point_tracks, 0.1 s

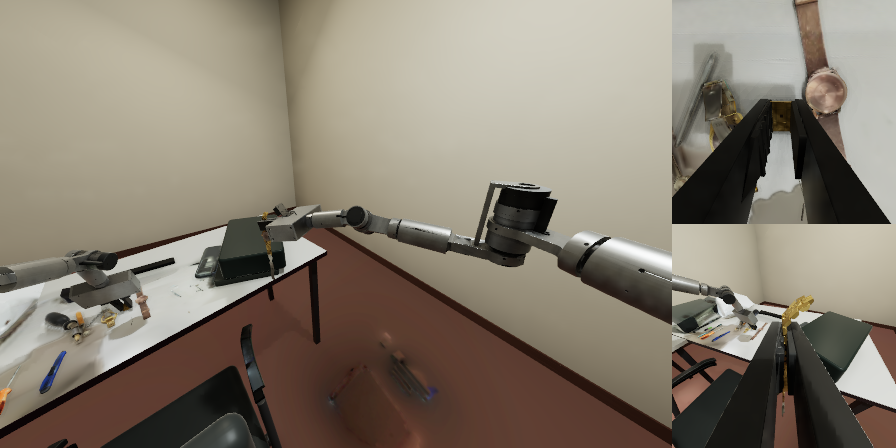R -211 2 634, -88 6 47, 41 -40 82, 3. L -787 301 801, -22 69 69, 83 -25 51, 16. Base. Camera 648, 0 -90 -44
0: (296.8, 222.0, 0.577)
1: (261.9, 226.3, 0.625)
2: (267.2, 223.2, 0.644)
10: (108.4, 289.2, 0.718)
11: (131.2, 302.6, 0.810)
12: (118.5, 306.8, 0.792)
base: (0.000, 0.000, 0.000)

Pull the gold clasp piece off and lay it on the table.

0: (296.8, 222.0, 0.577)
1: (262.3, 226.1, 0.626)
2: (266.9, 223.3, 0.643)
10: (110.0, 288.2, 0.720)
11: (134.7, 300.8, 0.816)
12: (118.0, 306.2, 0.792)
